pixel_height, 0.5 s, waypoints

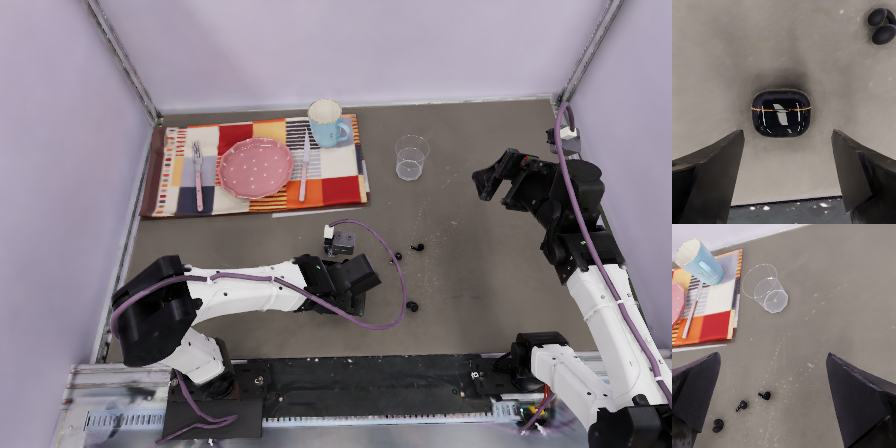R 275 703 496, -21 33 92, 92 38 8, 89. L -42 902 333, 6 87 48, 99 1 -13, 75. Camera 951, -4 87 50, 100 5 0

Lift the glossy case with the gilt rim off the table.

L334302026501499500499
